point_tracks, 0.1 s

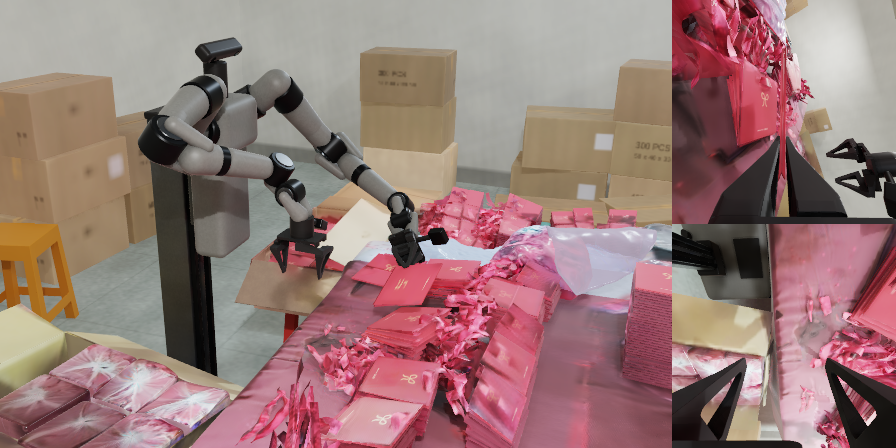R -80 111 1728, -2 94 33, 93 14 -35, 89. L 177 106 1831, -8 50 -86, -43 -80 -42, 7. Camera 856, 0 -94 -34
0: (301.8, 222.8, 1.689)
1: (280.9, 267.3, 1.747)
2: (323.2, 274.7, 1.709)
10: (406.9, 241.5, 1.935)
11: (404.9, 262.3, 1.826)
12: (409.1, 270.6, 1.837)

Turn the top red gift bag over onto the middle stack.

10: (411.5, 250.4, 1.916)
11: (409.0, 270.7, 1.806)
12: (411.8, 277.3, 1.814)
